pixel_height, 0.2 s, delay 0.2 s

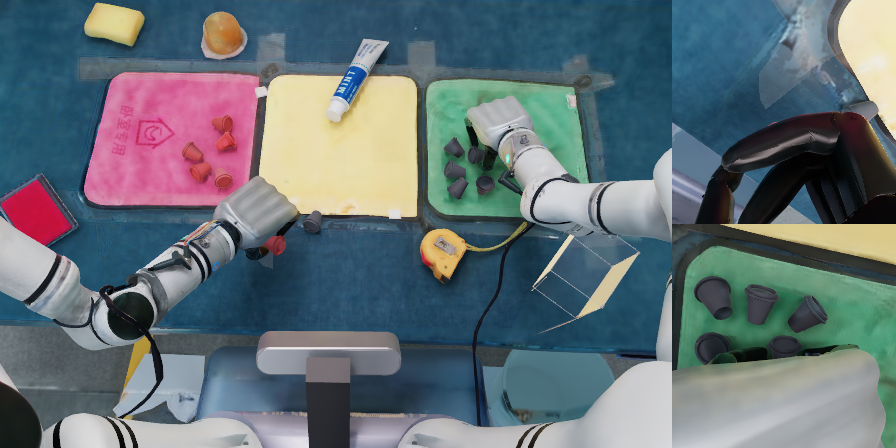R 231 855 512, -20 98 -4, -16 1 99, 34, tips -10 95 124, -22 123 149, -26 80 93, -40 82 78, -56 82 70. L -111 809 334, 17 98 -13, 65 -1 76, 26, tips 11 96 121, 31 119 144, 28 79 83, 42 83 73, 66 79 80. Camera 874, -2 91 41, 100 2 0

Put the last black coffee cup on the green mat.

R464150061503483497508 L238217066500501501488t500500500
